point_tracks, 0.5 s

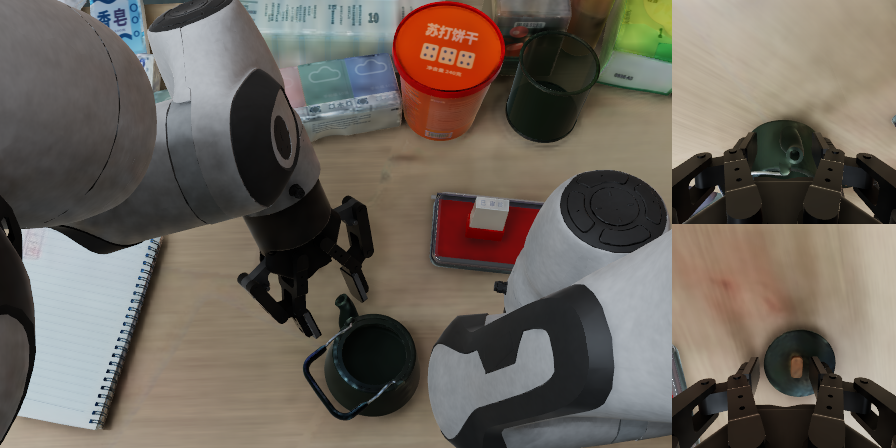R 182 133 907, 0 44 90, -19 88 -43, 45. L -4 78 902, 32 73 60, 77 -57 28, 50. Camera 898, 0 -44 -90
0: (547.9, 318.0, 0.799)
1: (525.8, 329.6, 0.921)
2: (519.0, 392.3, 0.893)
10: (288.2, 213.5, 0.830)
11: (359.5, 283.1, 0.912)
12: (304.1, 326.1, 0.892)

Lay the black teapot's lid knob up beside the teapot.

0: (599.8, 283.3, 0.702)
1: (569.4, 281.9, 0.832)
2: (559.8, 394.0, 0.787)
10: (258.0, 139.8, 0.771)
11: (351.0, 210.8, 0.859)
12: (260.9, 277.4, 0.829)
